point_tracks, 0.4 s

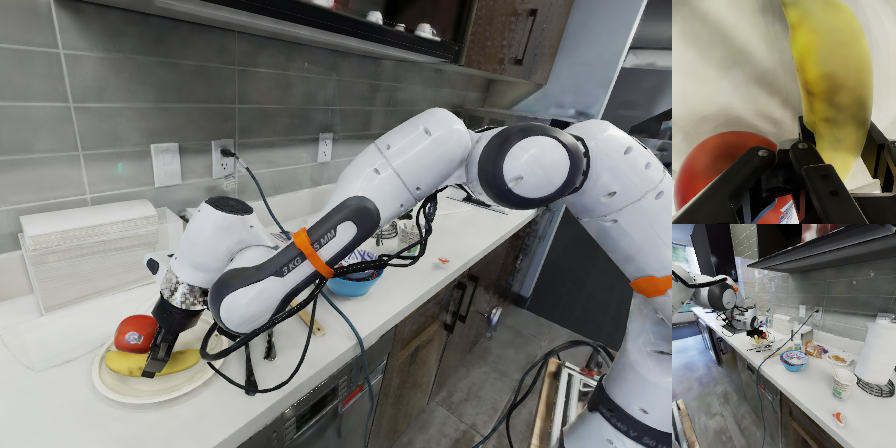R -329 250 620, -50 82 30, 20 44 -87, 32. Camera 535, 11 -91 -40
0: (176.4, 314.2, 0.584)
1: (156.1, 352.4, 0.643)
2: (148.5, 375.6, 0.597)

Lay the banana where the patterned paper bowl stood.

0: (175.7, 314.8, 0.583)
1: (155.6, 352.8, 0.642)
2: (148.0, 375.8, 0.597)
